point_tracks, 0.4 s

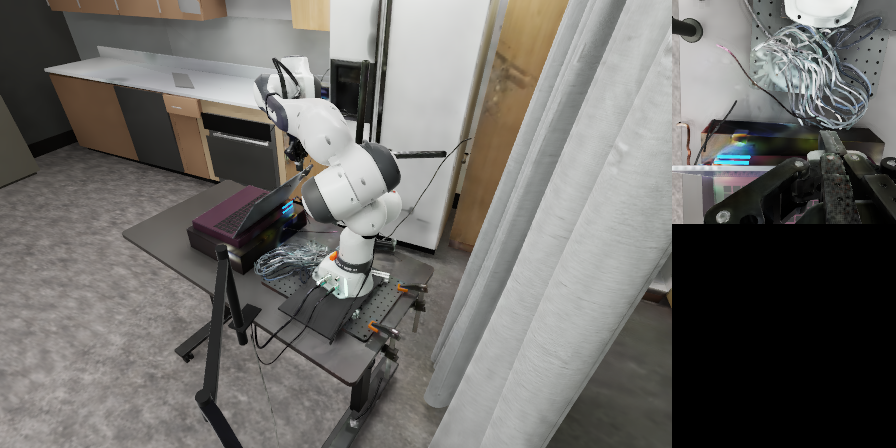R -123 -191 1230, 0 84 55, -48 48 -73, 0. Camera 956, 0 -81 -58
0: (297.8, 133.0, 1.165)
1: (301.3, 166.4, 1.238)
2: (298.1, 168.6, 1.223)

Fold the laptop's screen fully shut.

0: (293.0, 154.5, 1.211)
1: (296.9, 184.7, 1.288)
2: (293.6, 187.1, 1.274)
